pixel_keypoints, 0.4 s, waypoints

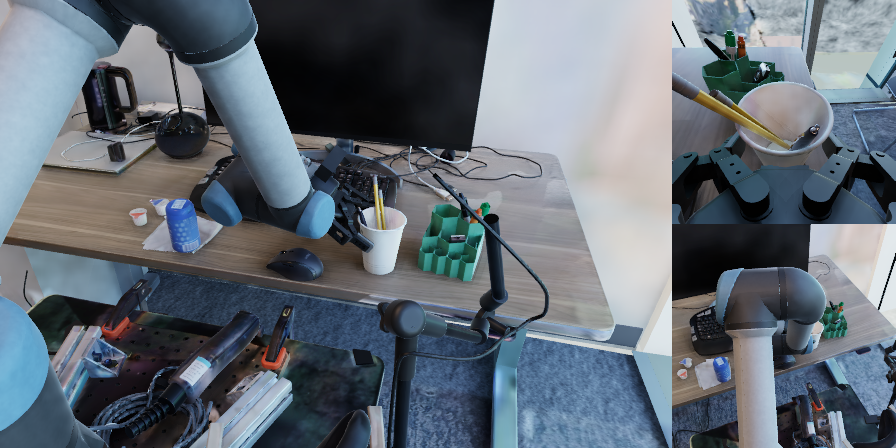R 71 18 902, 80 59 8, -29 50 -82, 85. Camera 561, 0 -85 -53

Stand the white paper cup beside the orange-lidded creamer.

R492462501548499499536540504
